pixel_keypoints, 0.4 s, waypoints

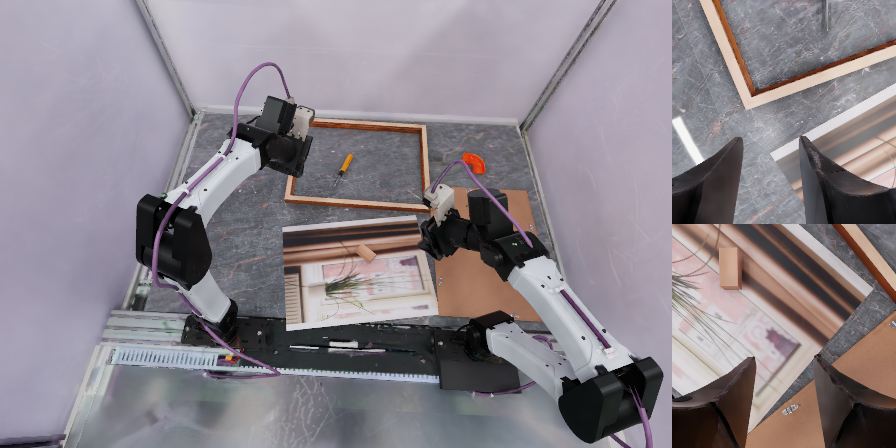R 214 31 838, -55 -14 82, 69 -63 35, 43. L -109 -144 907, 23 -9 97, 91 36 -18, 40. Camera 910, 1 -48 -88

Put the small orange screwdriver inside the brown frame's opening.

R633534500582533500597507500 L434414485462423488445414487
